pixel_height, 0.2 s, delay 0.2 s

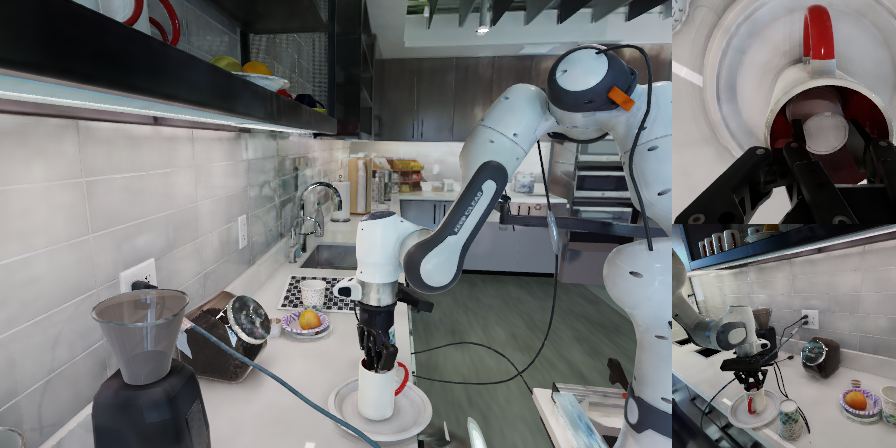R 85 484 776, 0 100 0, 38 0 -92, 36. Camera 575, 0 20 98, 100 0 0

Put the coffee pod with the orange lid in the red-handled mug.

R375373091500500500515
